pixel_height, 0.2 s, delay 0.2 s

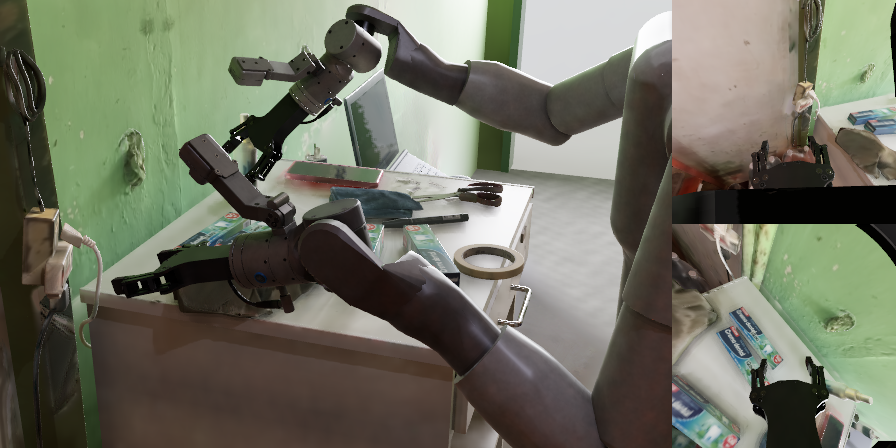R -151 445 1343, -70 71 -1, -43 -42 80, 71. L -209 426 904, -85 30 44, 46 0 89, 72. Camera 572, 0 38 93, 100 0 0

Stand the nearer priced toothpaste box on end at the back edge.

R252213074529463471501
